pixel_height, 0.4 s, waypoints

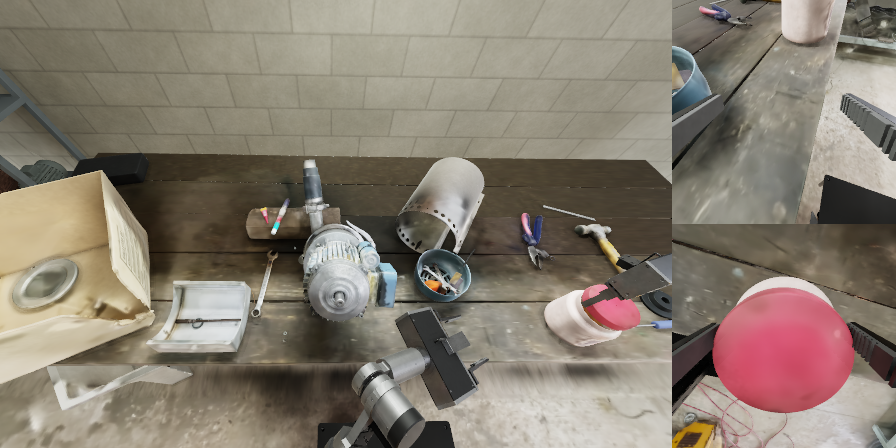R 619 557 209, 0 100 0, 96 0 28, 91. L 309 611 132, 82 49 30, 34 0 -94, 88. Camera 701, 2 81 59, 100 -2 0

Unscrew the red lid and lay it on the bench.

R604298140500500500469 L469339090500500500499
